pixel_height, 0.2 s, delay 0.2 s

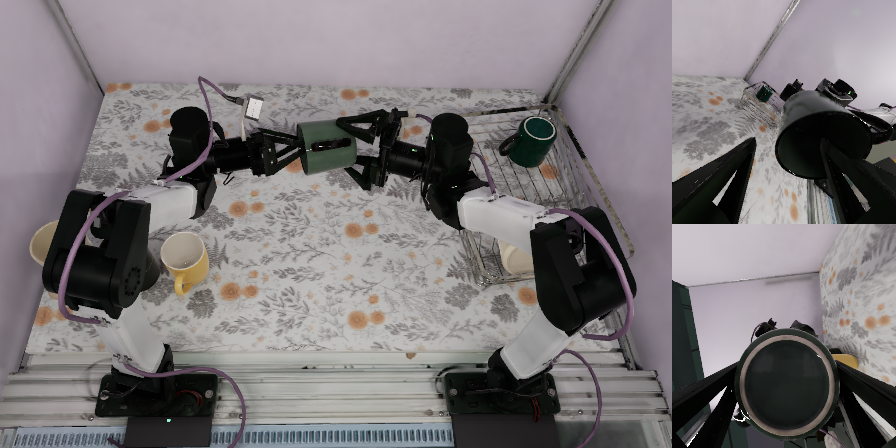R 42 671 558, -94 5 34, 2 100 -9, 86. L -37 687 566, 97 1 26, 20 -67 -72, 71. Camera 939, 4 86 51, 100 -4 0

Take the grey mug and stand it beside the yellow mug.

R343138283504499501459 L305139254503498500501
